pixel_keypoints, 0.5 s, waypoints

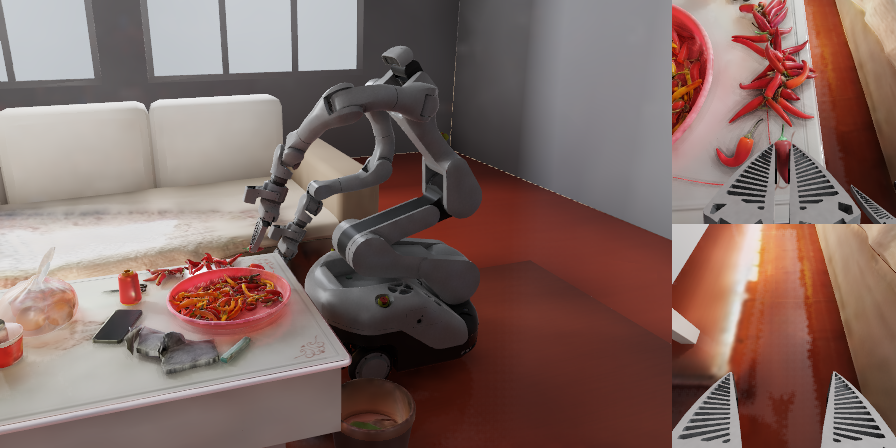R -266 211 2399, -48 87 13, -36 -33 87, 119. L -284 79 2045, -36 91 22, -29 -33 90, 16. Base. Camera 836, 0 -94 -34

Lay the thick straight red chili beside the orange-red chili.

R449540500 L430490502418534499418539504 B500500500
